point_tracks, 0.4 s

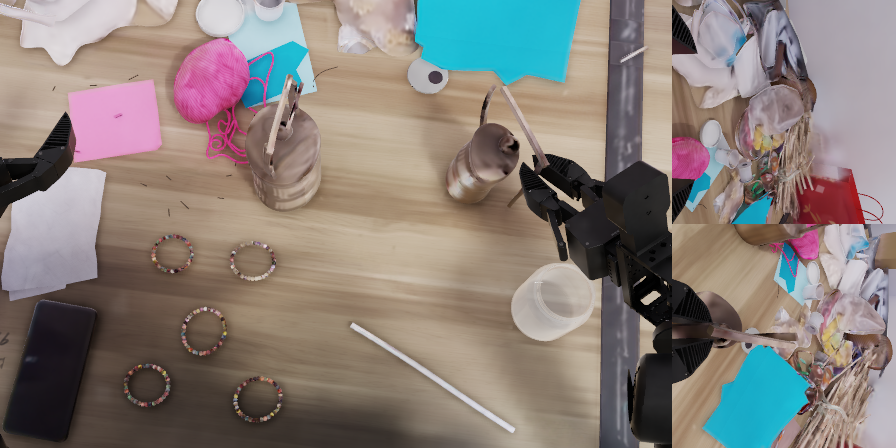R 223 -57 865, -44 -56 70, 84 -54 9, 11. L -317 -137 819, 37 -78 51, 92 38 -10, 94. Camera 974, 0 -30 -96
0: (610.5, 234.1, 0.781)
1: (525.0, 180.1, 0.864)
2: (547.9, 165.1, 0.866)
10: (-35.1, 178.6, 0.758)
11: (83.2, 113.4, 0.814)
12: (-12.7, 74.1, 0.825)

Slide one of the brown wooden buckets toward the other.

0: (601.6, 241.1, 0.790)
1: (523.4, 182.4, 0.873)
2: (538.1, 173.2, 0.874)
